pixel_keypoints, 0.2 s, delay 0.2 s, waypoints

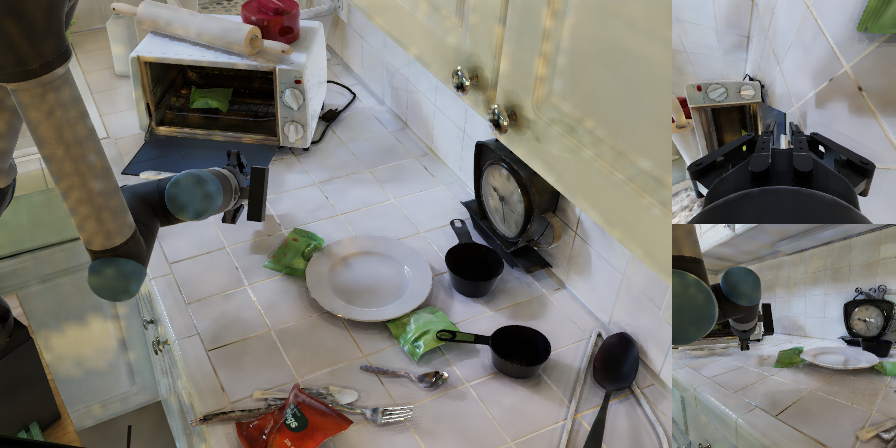R -172 -72 1449, 15 -11 98, -9 99 12, 22. Camera 903, -1 -78 -62

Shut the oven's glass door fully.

R392450512412425510409463511
